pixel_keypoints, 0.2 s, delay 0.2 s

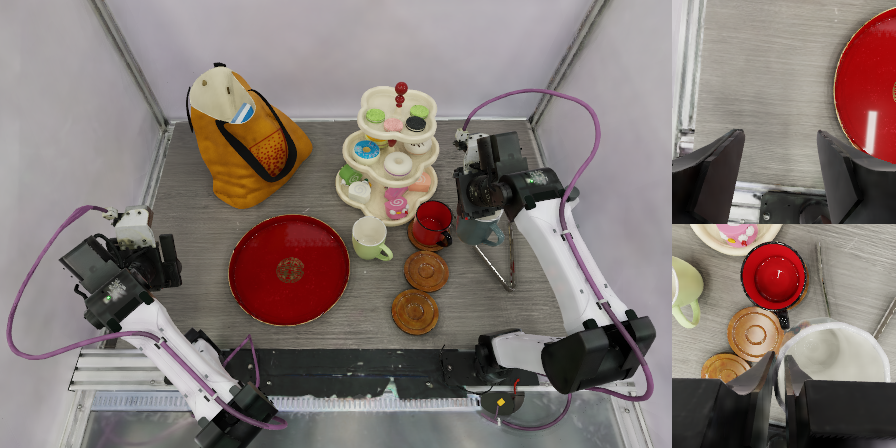R 267 -33 860, -11 -6 99, 97 -21 10, 7. L -351 82 822, -6 -33 94, 100 -9 3, 60. Camera 961, -2 -50 -87

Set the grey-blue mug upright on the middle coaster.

R618525509585508502593504503 L303605500348558500305563500
